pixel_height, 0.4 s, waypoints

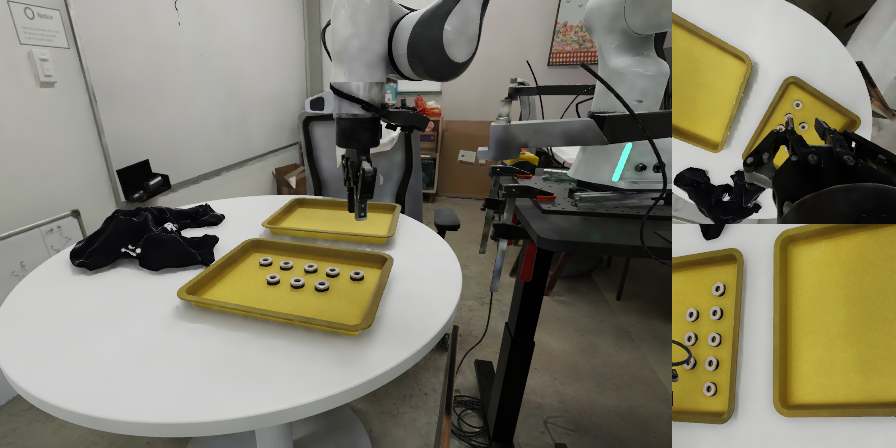R 35 203 601, 0 100 0, 23 0 -97, 39. Camera 342, 0 36 93, 100 1 0

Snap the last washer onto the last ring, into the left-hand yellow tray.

R355212136500500500499
